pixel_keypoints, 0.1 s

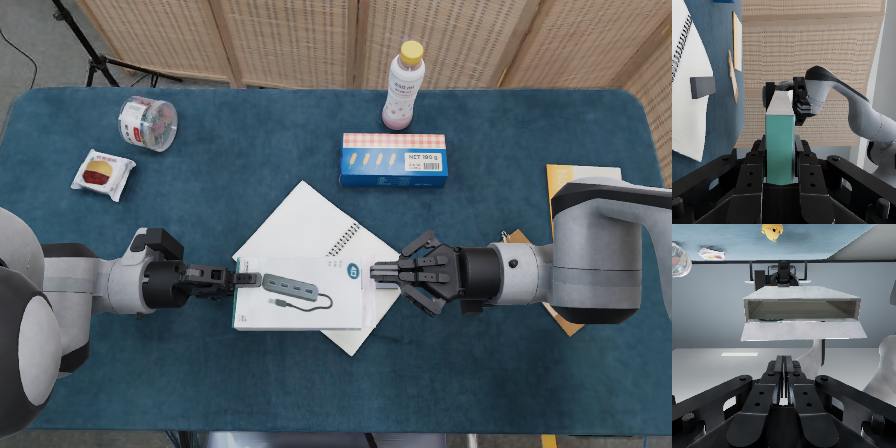R 68 69 653, -100 -1 -4, 0 92 -38, 1. L -132 90 710, 100 -3 -6, -7 -38 -92, 20. Camera 842, 1 -37 -93

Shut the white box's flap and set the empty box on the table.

R625583550546574547547591550 L340590500414585513417590488
